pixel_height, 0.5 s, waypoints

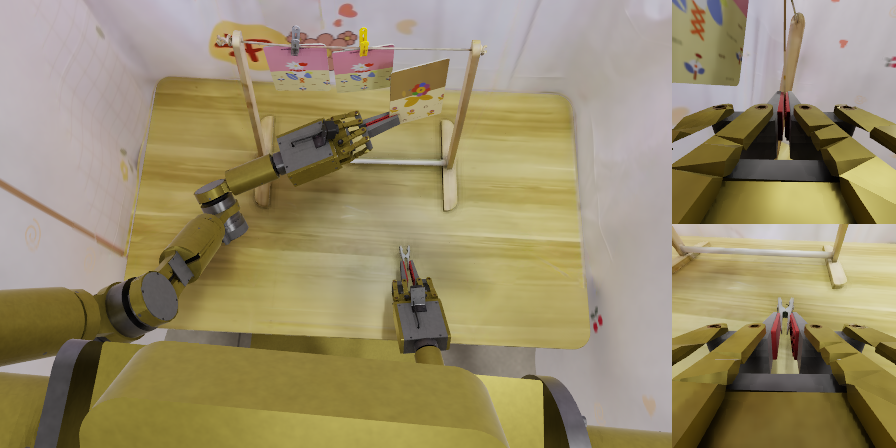R 150 1124 230, -6 57 82, 100 0 8, 11. L 94 868 444, 93 -20 31, 27 -22 -94, 1. Camera 1170, 0 96 28, 100 0 0

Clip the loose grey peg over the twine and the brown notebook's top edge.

R412263063497502503496 L390120302500500500499
